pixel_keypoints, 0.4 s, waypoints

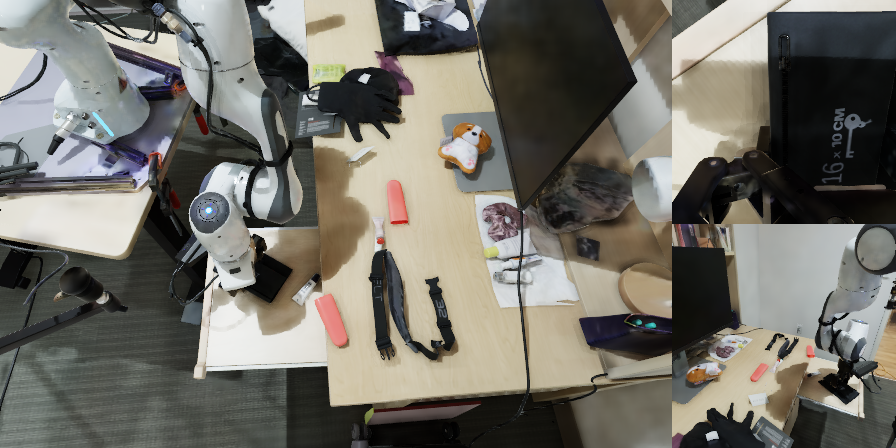R -207 124 1037, 1 42 91, 49 -79 36, 74. Camera 919, 0 -45 -89

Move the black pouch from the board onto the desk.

R403550500409588508420563492
